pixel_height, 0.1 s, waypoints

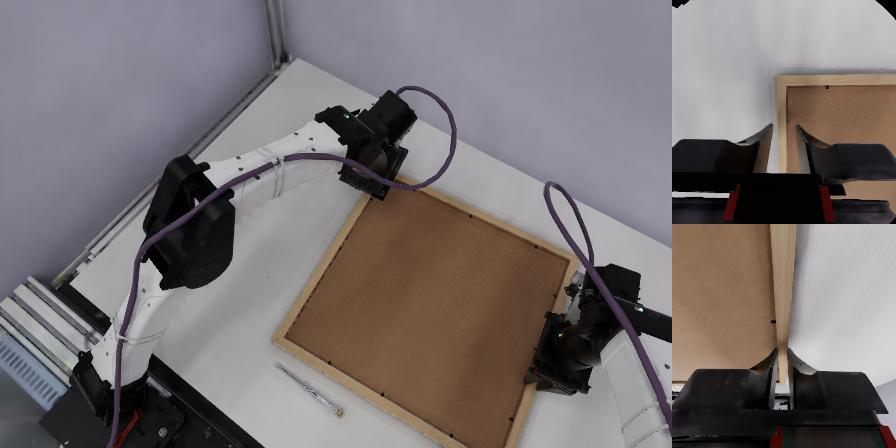R 325 731 93, 3 100 4, 86 -1 -50, 15. L 67 708 440, 25 88 40, 86 -1 -51, 39. Camera 756, 0 89 45, 100 0 0

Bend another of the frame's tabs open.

R530385003495501501485 L370192028499500500501
